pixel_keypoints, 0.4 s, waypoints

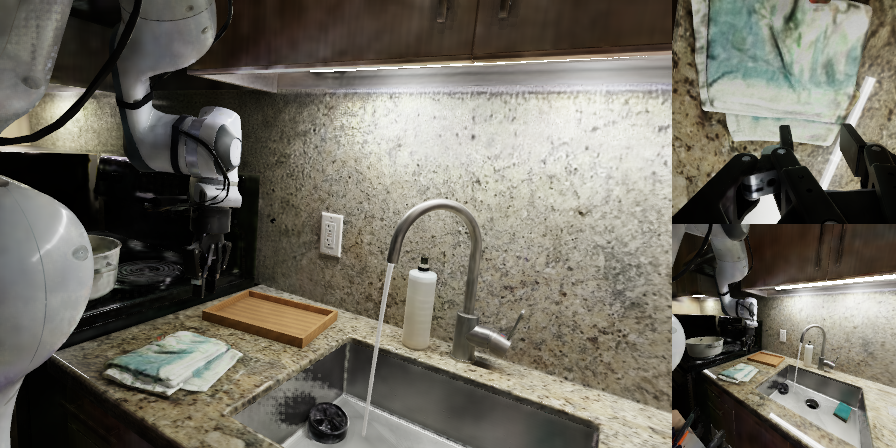R -259 128 834, -12 99 9, 26 -6 96, 39. Camera 440, 8 -98 -18

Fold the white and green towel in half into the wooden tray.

R373511526358603527379593529
